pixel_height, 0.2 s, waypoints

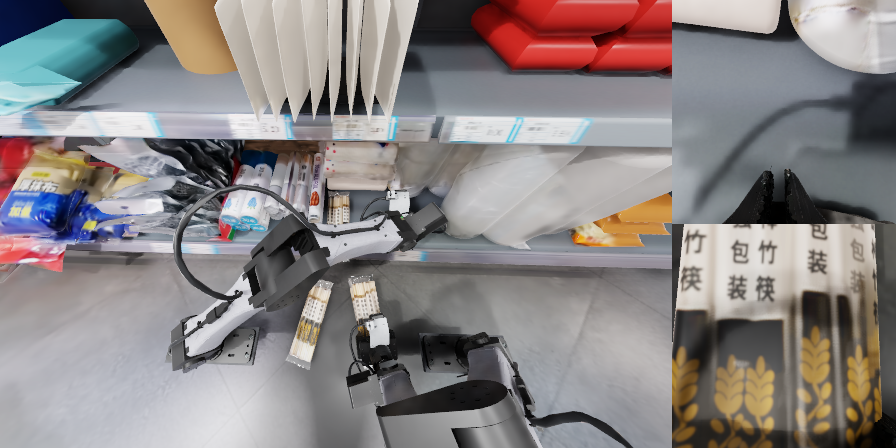R 110 699 0, -9 82 56, 99 1 14, 68. L 181 527 336, 9 64 77, 99 -11 -2, 9. Camera 740, 0 87 50, 100 0 0

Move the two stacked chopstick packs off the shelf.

R371332041500500500526 L391215212500500500541
